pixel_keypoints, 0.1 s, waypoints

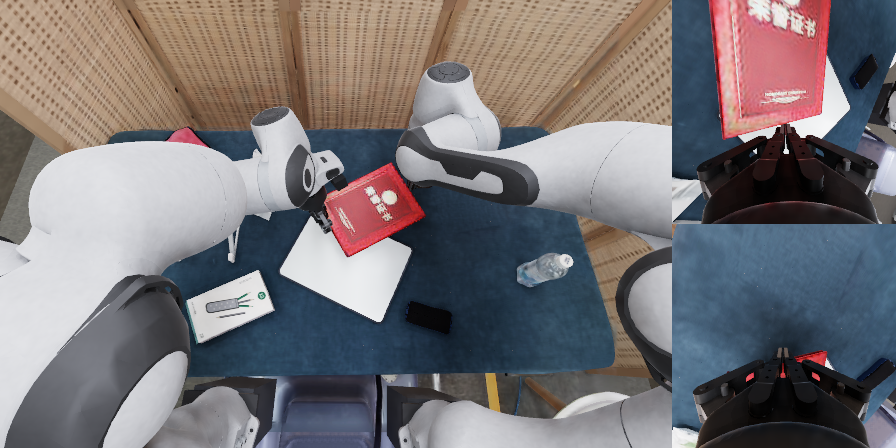R 196 -104 839, 3 46 89, 48 77 -41, 1. L -26 6 811, 26 58 77, 44 64 -63, 1. Camera 857, 0 -37 -93

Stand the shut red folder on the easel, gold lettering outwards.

R558413466546450472549457476 L446444475462495487461489480
